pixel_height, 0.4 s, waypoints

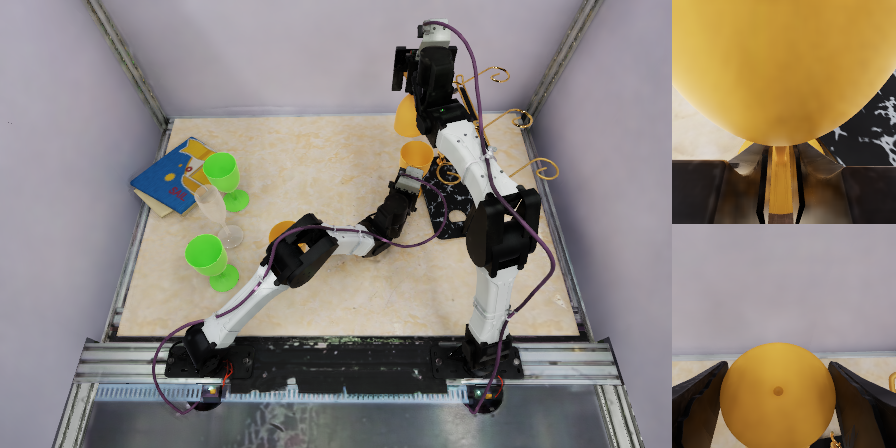R 175 639 768, 3 13 99, 100 -1 -3, 75. L 180 915 636, 39 2 92, 92 2 -39, 11. Camera 954, -3 87 48, 100 3 0

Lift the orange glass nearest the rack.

R422071306501500500489 L410182040500500500489
